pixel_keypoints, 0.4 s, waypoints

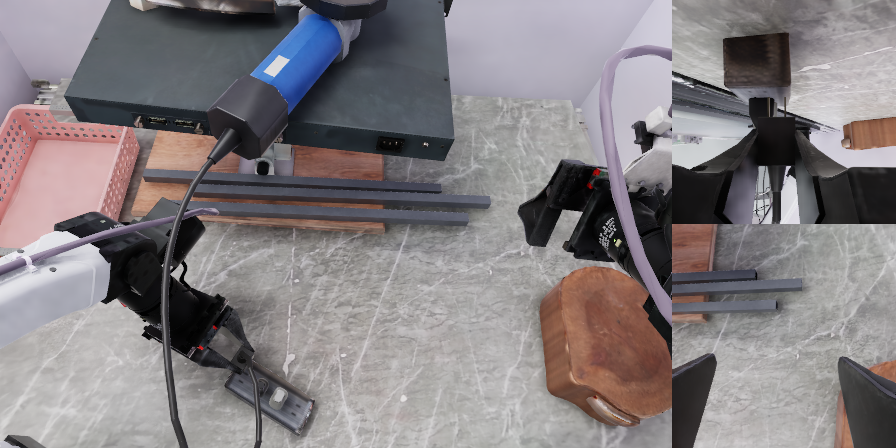R 279 -15 567, -7 -51 86, 98 11 15, 88. L -134 175 613, 38 63 68, 49 -76 43, 25. Camera 700, 6 -51 -86

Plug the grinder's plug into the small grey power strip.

R782567500 L345633489403698473394718488
